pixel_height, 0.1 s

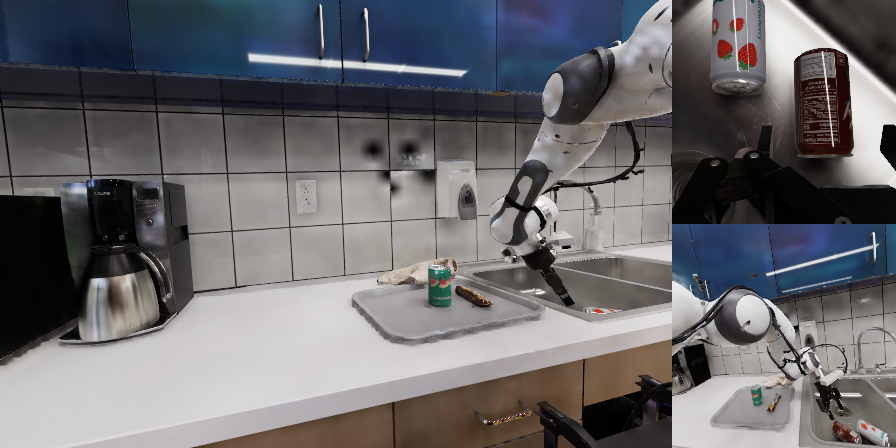R 668 310 779, 45 86 -25, -51 2 -86, 79. Camera 282, 0 7 100, 100 4 0

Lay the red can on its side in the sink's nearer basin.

R559277038498499499500
